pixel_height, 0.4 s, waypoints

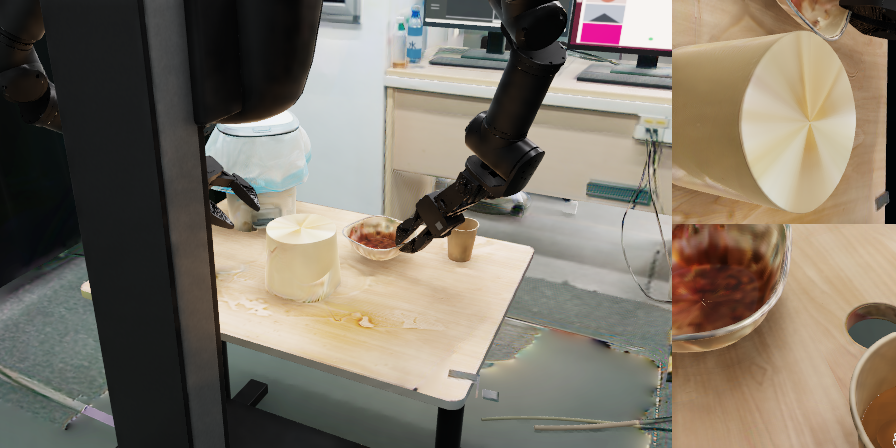R 139 620 1243, -47 75 48, 51 67 -55, 8. L -179 566 1243, 73 58 -36, -44 0 -90, 92. Camera 680, 0 42 91, 100 0 0

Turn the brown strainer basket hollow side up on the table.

R400249051498504501492 L249221114
